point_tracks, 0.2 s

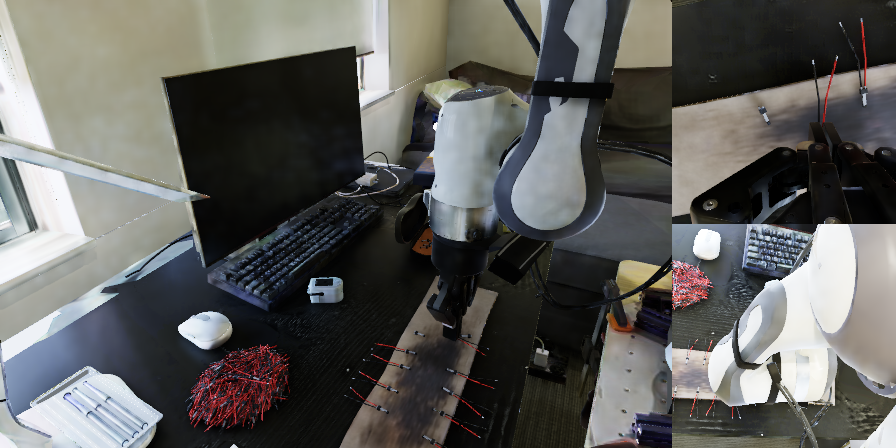R 172 156 691, 3 90 44, -62 36 -69, 4. Camera 497, -5 -90 -44
0: (459.2, 259.5, 0.638)
1: (456.1, 325.5, 0.699)
2: (448.7, 334.0, 0.682)

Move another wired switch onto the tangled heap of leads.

0: (462.8, 255.3, 0.633)
1: (460.0, 323.0, 0.692)
2: (453.9, 330.2, 0.678)
